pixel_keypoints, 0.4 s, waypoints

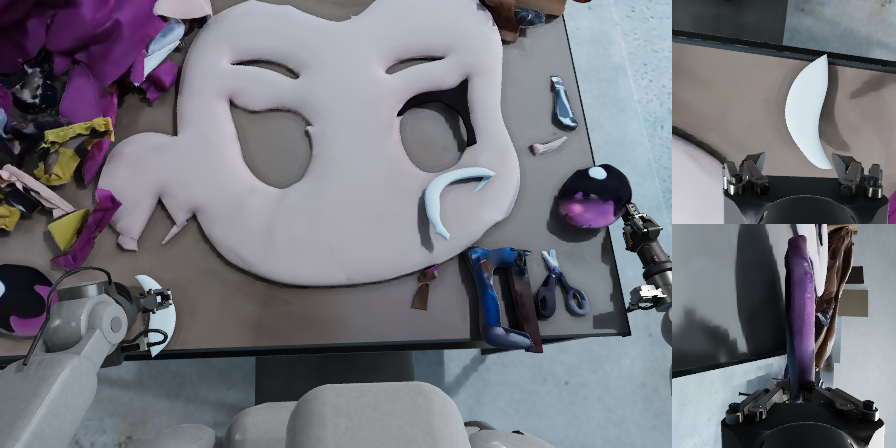R 644 -55 1112, -14 -84 52, -9 -51 -86, 12. L -361 145 956, -5 5 100, -98 17 -5, 76. Camera 1076, 0 -30 -95

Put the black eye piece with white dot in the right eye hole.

R817524469789458466793451475 L292623500289618500342605500
